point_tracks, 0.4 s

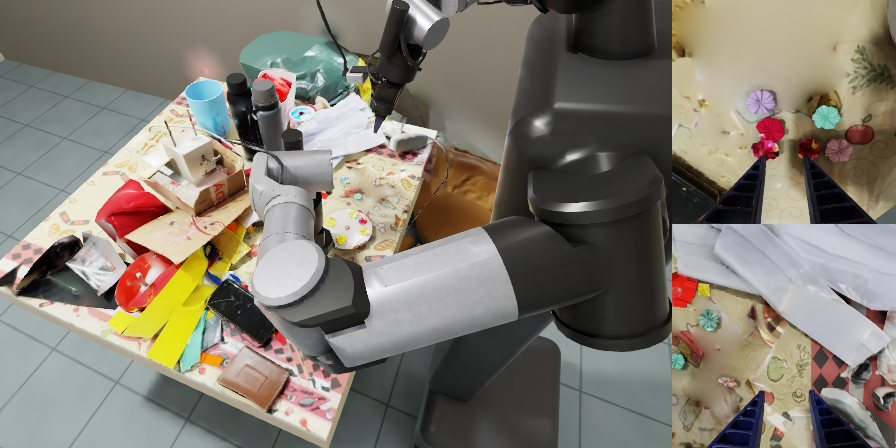R 105 -250 981, -24 52 82, 36 -74 57, 34. L -63 101 813, 1 62 79, 96 -21 16, 29. Camera 746, -1 -62 -79
0: (394.5, 87.8, 0.882)
1: (374.1, 132.3, 0.965)
2: (380.3, 119.8, 0.996)
10: (301.7, 238.5, 0.719)
11: (317.3, 269.3, 0.817)
12: (294.7, 274.6, 0.809)

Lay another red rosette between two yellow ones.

0: (394.5, 87.8, 0.883)
1: (374.1, 132.3, 0.965)
2: (380.3, 119.7, 0.996)
10: (293.9, 246.5, 0.708)
11: (310.9, 276.9, 0.806)
12: (287.6, 281.9, 0.799)
